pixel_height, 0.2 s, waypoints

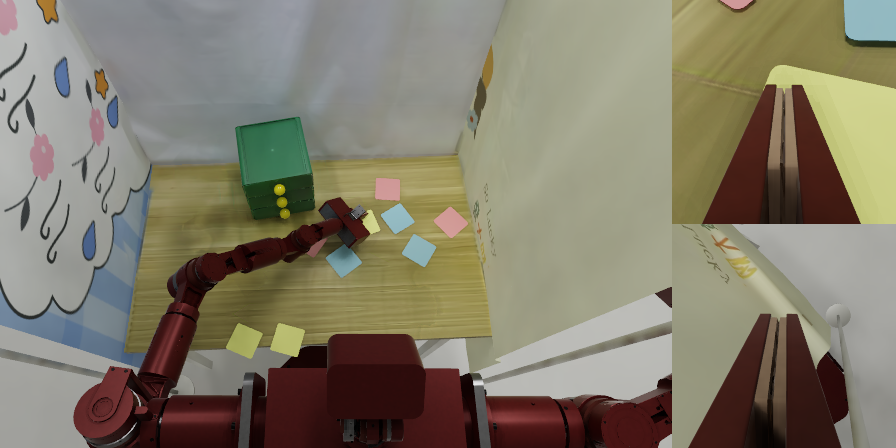R 537 823 264, -1 96 29, 73 21 -66, 0. L 99 1294 585, 56 66 50, 61 8 -79, 0. Camera 1313, 1 92 40, 100 -1 0

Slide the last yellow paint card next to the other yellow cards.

R621271490500500500500 L372233018498529502500
